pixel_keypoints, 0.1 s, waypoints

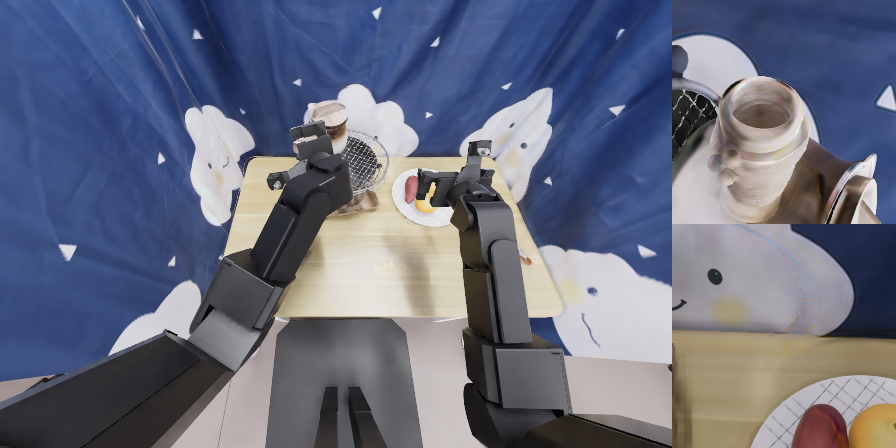R 246 -119 493, -3 -65 76, 100 -4 1, 99. L -63 -164 487, -35 -56 75, -18 -75 -64, 99. Base. Camera 638, 0 -48 -88

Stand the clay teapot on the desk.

R630468500580425500631422500 L493425498469358509482433500 B500500500
